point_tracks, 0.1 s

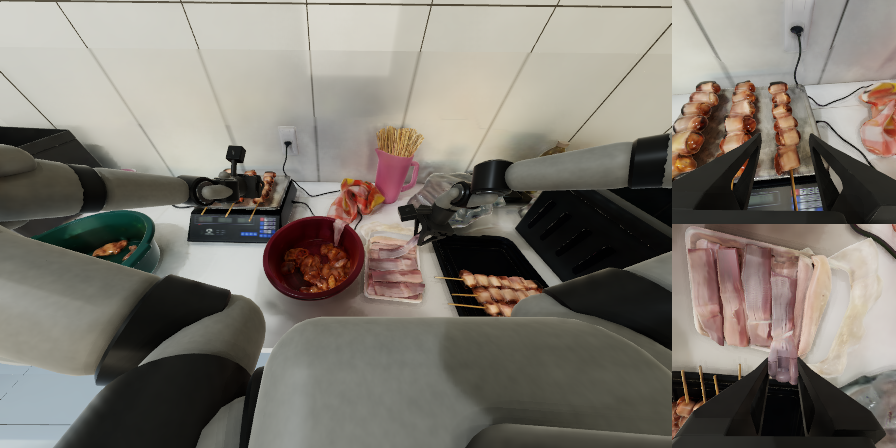R 255 45 576, -22 70 68, -2 -70 71, 31. L -275 -133 630, 9 -27 96, 99 10 -7, 57. Base. Camera 539, 1 -70 -71
0: (443.0, 209.3, 0.494)
1: (422.2, 245.3, 0.557)
2: (416.5, 232.6, 0.594)
10: (231.6, 187.0, 0.515)
11: (265.1, 185.2, 0.628)
12: (243.0, 183.3, 0.633)
base: (0.000, 0.000, 0.000)

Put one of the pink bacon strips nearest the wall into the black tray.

0: (453.2, 193.7, 0.461)
1: (429.4, 233.2, 0.526)
2: (423.7, 222.0, 0.559)
10: (225.2, 184.8, 0.490)
11: (261.5, 183.4, 0.602)
12: (238.1, 181.5, 0.608)
